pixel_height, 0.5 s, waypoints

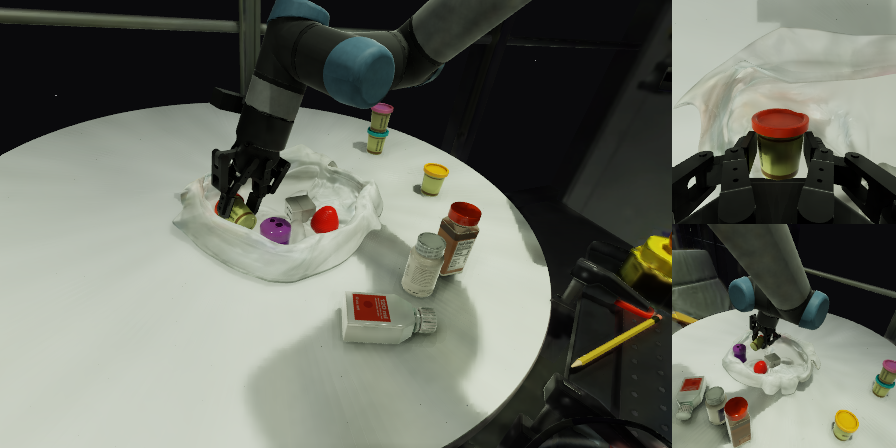R -112 345 520, -26 94 -23, 65 34 68, 41. Camera 383, 7 57 82, 99 -12 0

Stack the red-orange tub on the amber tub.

R242188072500500500460
